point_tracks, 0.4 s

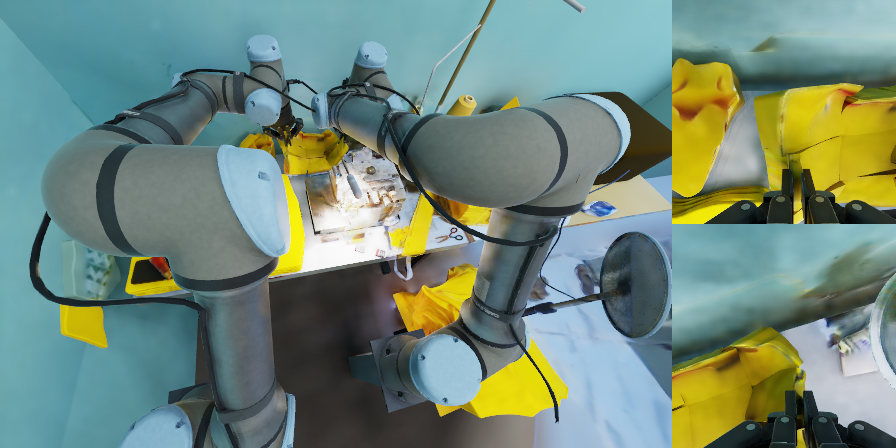R 27 -321 881, -19 29 94, 98 15 15, 9. L -167 -285 835, 0 35 94, 98 -20 7, 9. Camera 740, 10 -49 -86
0: (351.5, 112.2, 0.769)
1: (339.4, 135.1, 0.879)
2: (347.1, 136.8, 0.884)
10: (279.9, 115.0, 0.722)
11: (291.8, 141.0, 0.836)
12: (283.4, 142.4, 0.834)

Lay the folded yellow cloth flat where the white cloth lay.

0: (351.3, 114.4, 0.782)
1: (342.0, 137.3, 0.894)
2: (347.3, 138.2, 0.897)
10: (281.4, 120.6, 0.729)
11: (292.8, 145.0, 0.843)
12: (287.2, 146.5, 0.842)
